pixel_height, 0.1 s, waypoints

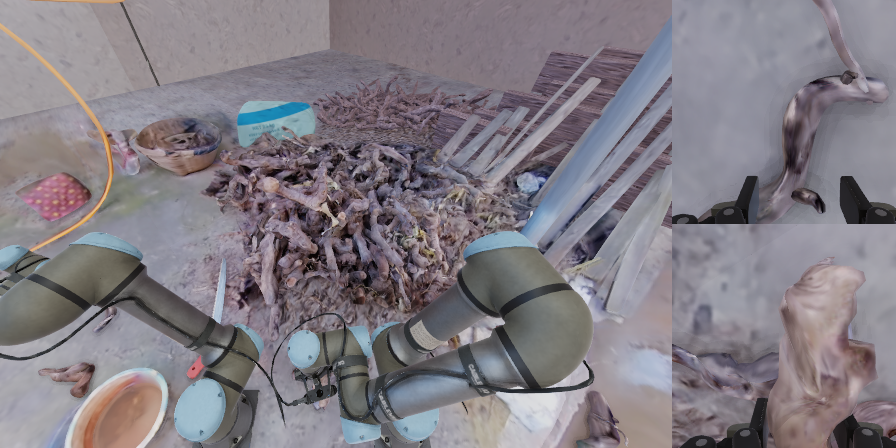R -46 920 229, 9 99 5, -96 10 -27, 45. L -940 909 484, 9 99 6, -54 10 -83, 56. Camera 1073, 0 71 70, 100 0 0

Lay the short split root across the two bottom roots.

R322374152500500499460 L094300164500500500499
